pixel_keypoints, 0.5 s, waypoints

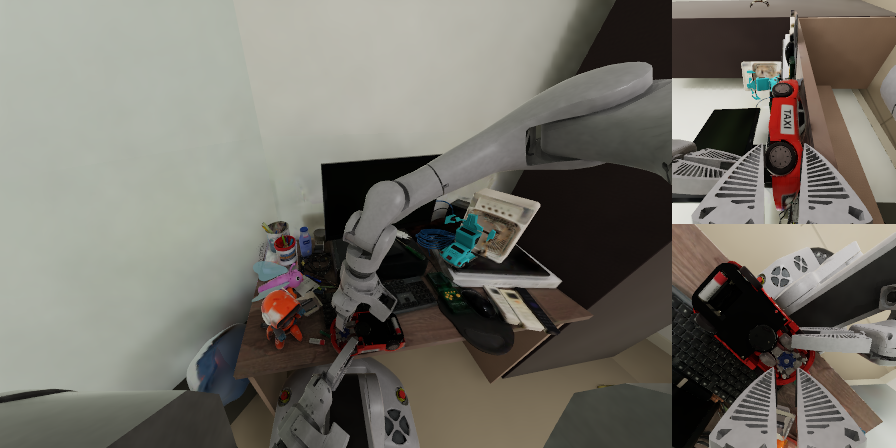R 25 288 552, -12 80 59, -59 42 -69, 28. L 46 363 547, 61 -45 66, 1 83 55, 52. Base. Camera 645, -1 -84 -55

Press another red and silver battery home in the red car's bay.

R495616502493637510485664488 L489749500515690481516682520 B500500500
